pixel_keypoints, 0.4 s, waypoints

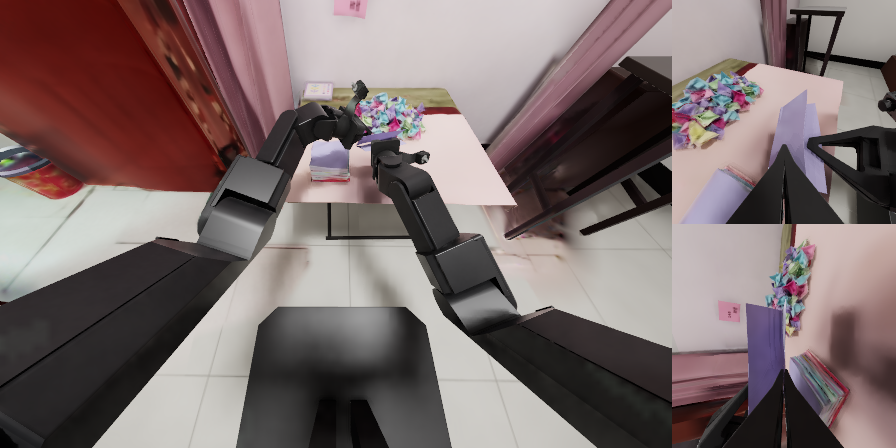R 131 -221 551, 4 -67 74, 12 74 66, 1. L 92 -262 543, 82 -10 56, 40 80 -45, 0. Base. Camera 526, 0 -50 -86

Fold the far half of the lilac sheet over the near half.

R551413499544383506544390496 L498356505533371505530365505 B500500500
